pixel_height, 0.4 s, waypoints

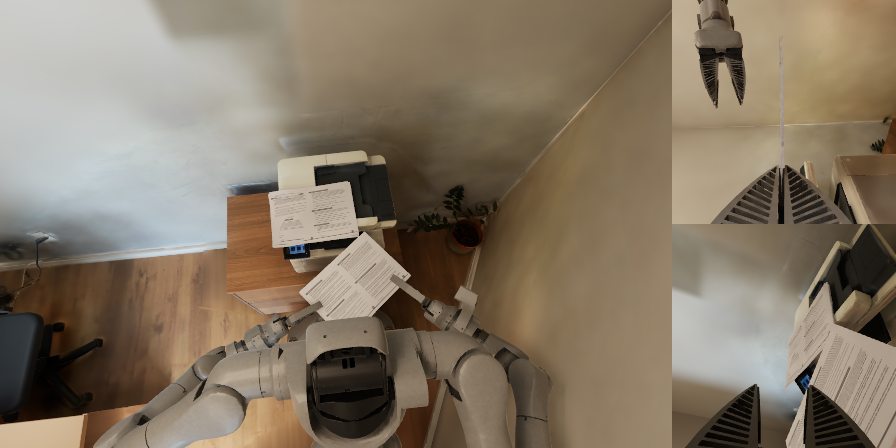R 159 1006 230, -74 20 64, 34 93 10, 43. L -78 1123 177, 86 0 51, 0 100 1, 1. Camera 1465, -2 93 38, 100 2 0

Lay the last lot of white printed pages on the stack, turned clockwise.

R389284416489490532502 L302289376498508500499
